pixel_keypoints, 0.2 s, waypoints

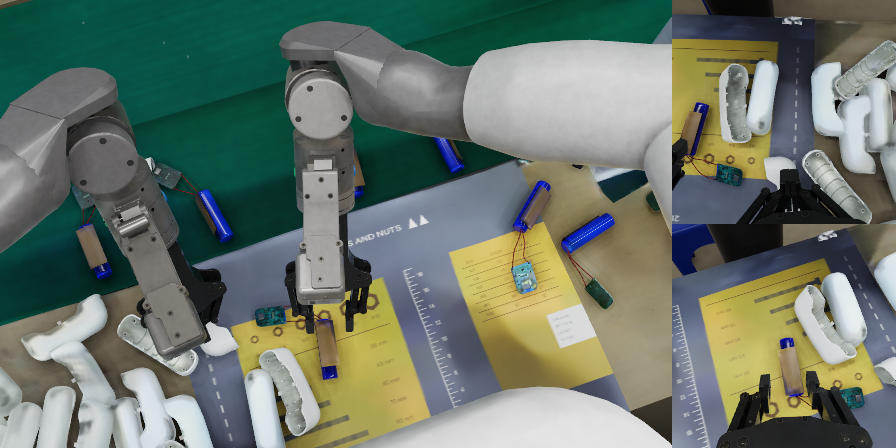R -7 103 840, 3 87 49, -100 4 -1, 34. L -141 118 819, 23 74 63, -91 40 -14, 0. Camera 889, 0 -31 -95

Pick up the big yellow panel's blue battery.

R486512507516649510471654509 L324545500358673500375661500
